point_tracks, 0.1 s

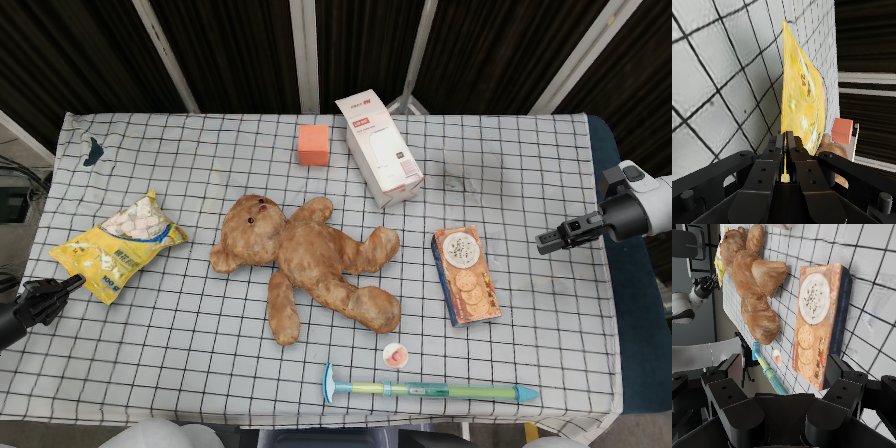R 384 39 734, -85 37 37, 48 23 85, 75. L -521 118 786, 53 -48 70, 28 -68 -68, 2. Camera 841, 1 -37 -93
0: (614.6, 220.5, 0.690)
1: (541.9, 240.0, 0.694)
2: (543.5, 249.3, 0.775)
10: (7.2, 322.6, 0.702)
11: (73.3, 280.0, 0.779)
12: (75.1, 286.3, 0.794)

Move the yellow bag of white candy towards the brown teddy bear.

0: (614.6, 220.5, 0.689)
1: (541.9, 239.9, 0.694)
2: (543.5, 249.3, 0.775)
10: (6.5, 321.3, 0.709)
11: (72.4, 279.4, 0.785)
12: (74.1, 285.2, 0.799)
